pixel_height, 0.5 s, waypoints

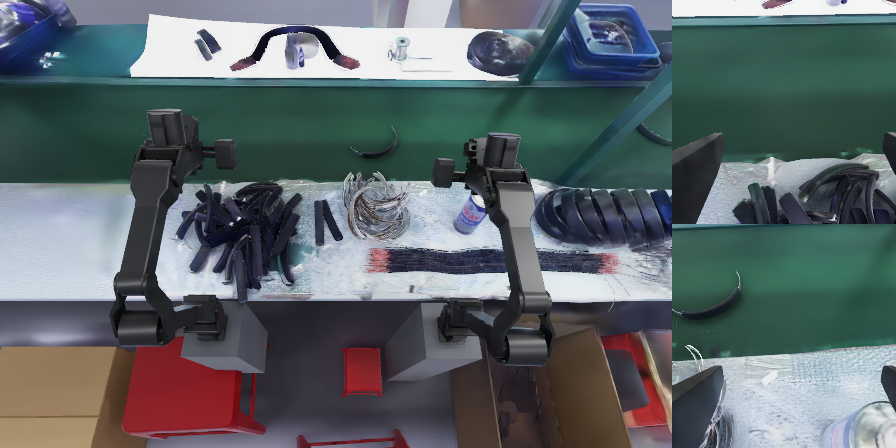R 320 716 518, 2 66 75, 100 2 -4, 86. L -298 684 547, 0 63 78, 100 1 0, 86. Camera 963, 1 89 45, 100 -2 0

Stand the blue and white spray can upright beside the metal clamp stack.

R483213176498525498500
